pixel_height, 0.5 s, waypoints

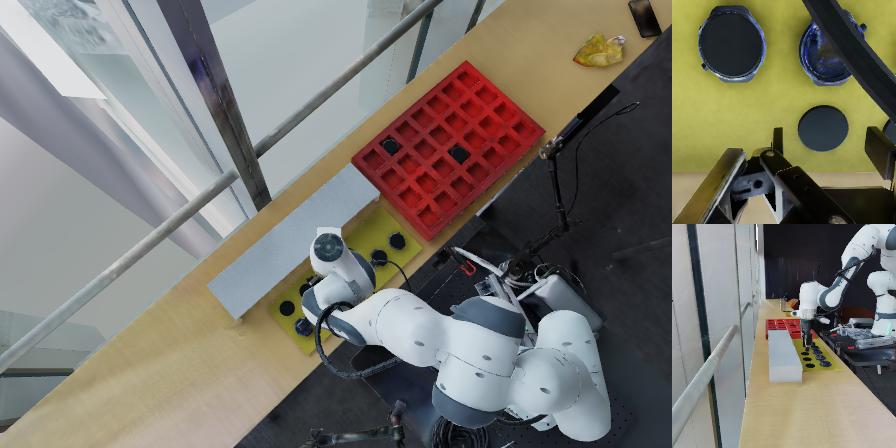R -11 1427 261, 0 100 0, -73 0 -68, 64. Camera 1466, 1 96 28, 100 -1 0

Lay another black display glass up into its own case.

R326274026500502499499
